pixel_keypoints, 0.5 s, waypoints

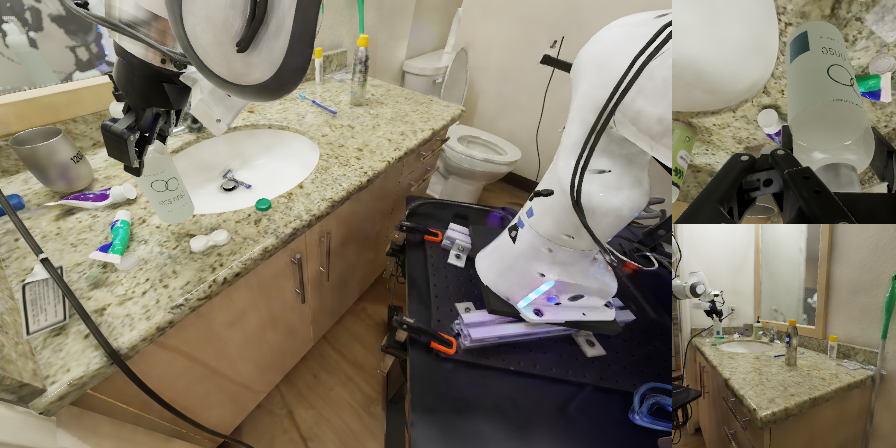R -277 -97 393, -54 54 65, -12 71 -69, 55. Camera 369, 4 -70 -71

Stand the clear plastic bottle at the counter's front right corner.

R459234692446322659431331749
